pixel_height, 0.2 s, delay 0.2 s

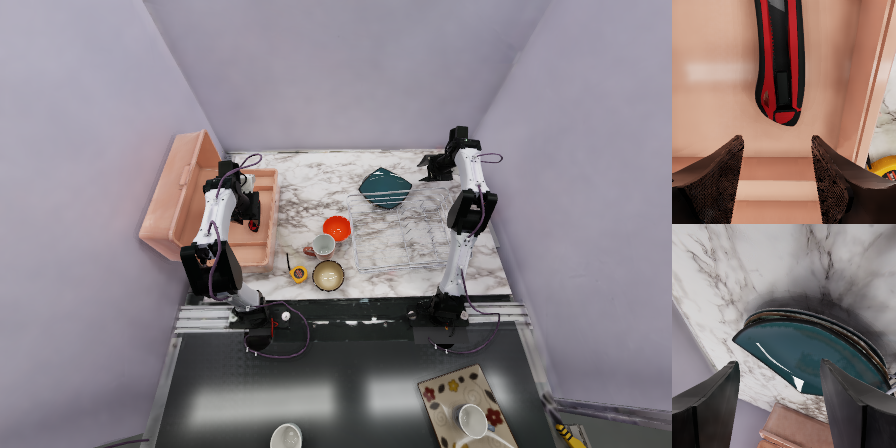R 349 838 714, -21 91 37, 9 39 -92, 55. L -314 810 476, -1 95 32, 100 0 3, 50. Camera 950, 0 87 49, 100 0 0

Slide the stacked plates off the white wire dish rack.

R425175100496505497499 L249219140
